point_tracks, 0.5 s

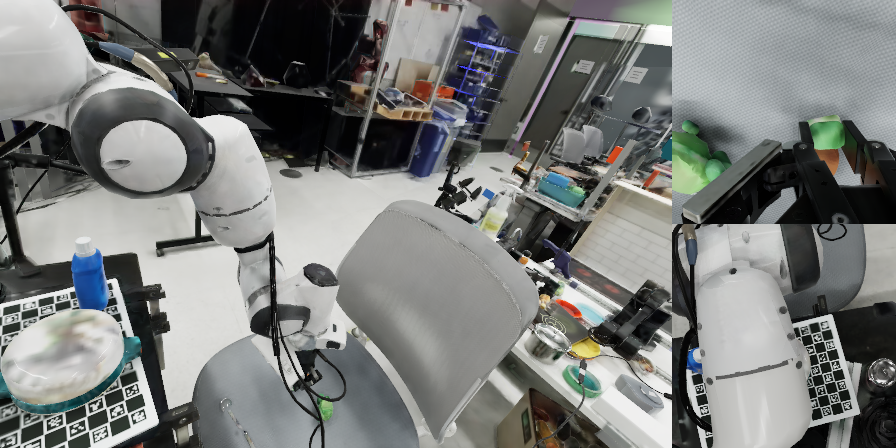R -103 386 801, -22 85 48, -69 -48 54, 28. Camera 657, 22 -85 -49
0: (302.0, 348.7, 0.743)
1: (300.0, 388.7, 0.788)
2: (287.9, 374.0, 0.814)

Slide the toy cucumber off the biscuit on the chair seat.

0: (300.0, 345.2, 0.730)
1: (294.4, 381.6, 0.783)
2: (289.2, 375.3, 0.793)
